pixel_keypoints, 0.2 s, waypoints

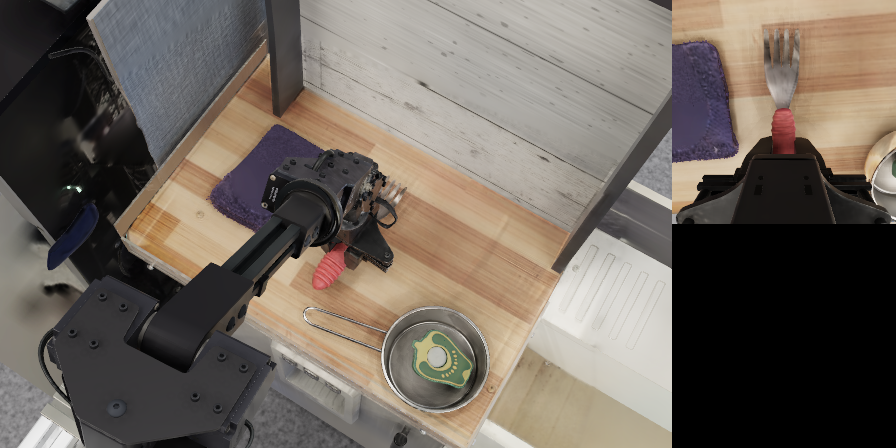R 7 23 786, 0 37 93, 80 56 -22, 20. Camera 771, 0 -39 -92

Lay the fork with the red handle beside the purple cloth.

R510480526499540520518568523
